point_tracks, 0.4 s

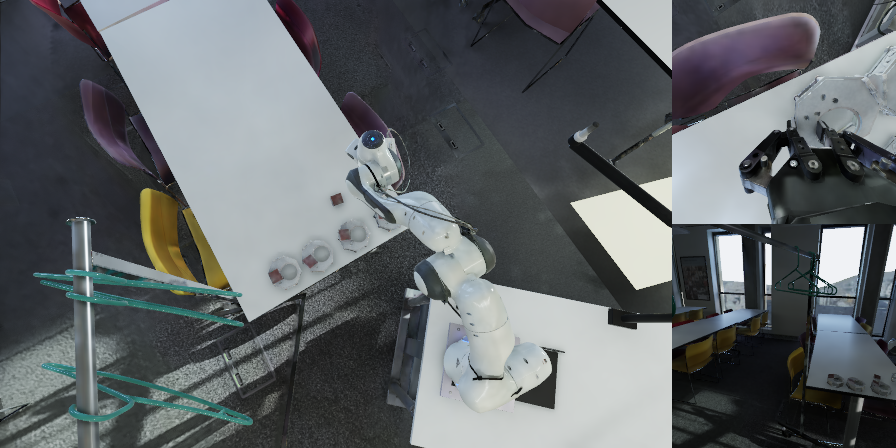R 124 -192 1495, 4 20 98, 12 97 -20, 36. Camera 1442, 0 -26 -97
0: (368.7, 165.2, 1.378)
1: (366.3, 169.1, 1.501)
2: (368.2, 182.4, 1.490)

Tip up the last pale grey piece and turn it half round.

0: (367.9, 163.4, 1.393)
1: (364.7, 172.7, 1.513)
2: (365.4, 177.5, 1.508)
